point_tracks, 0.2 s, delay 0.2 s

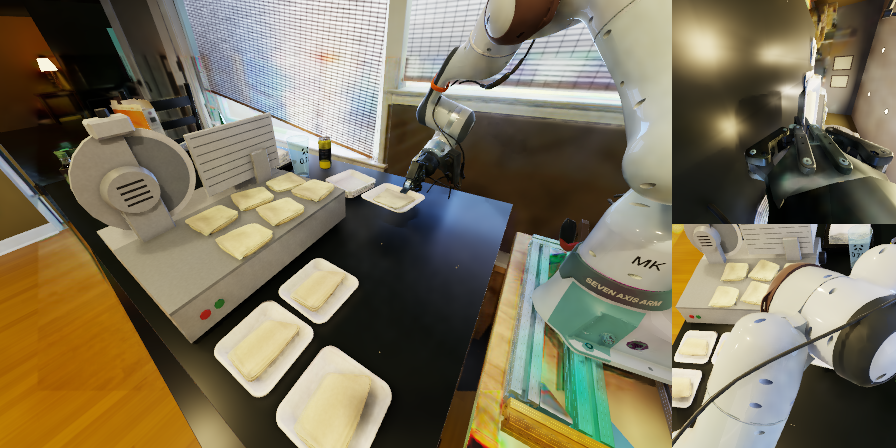R 225 -103 793, -62 73 -29, -32 -56 -76, 8. Camera 473, -4 -80 -59
0: (423.9, 167.7, 0.827)
1: (405.5, 195.2, 0.804)
2: (404.6, 189.4, 0.782)

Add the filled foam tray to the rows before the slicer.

0: (423.6, 173.6, 0.767)
1: (407.1, 204.8, 0.738)
2: (406.6, 199.0, 0.715)
